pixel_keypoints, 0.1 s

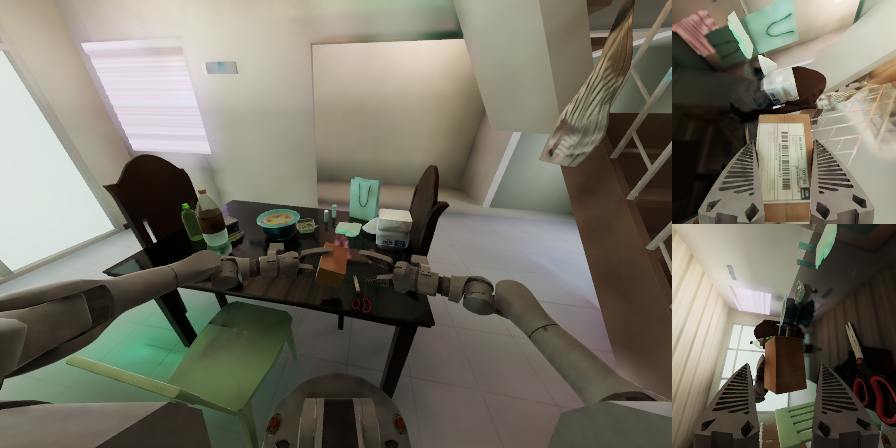R 100 153 680, -86 -11 50, 19 84 51, 118. L -39 139 725, 90 -2 44, 26 -77 -58, 99. Base. Camera 631, 2 -88 -48

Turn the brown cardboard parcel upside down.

R557576511523540506525583503 L459561501492537508488566494 B500500500
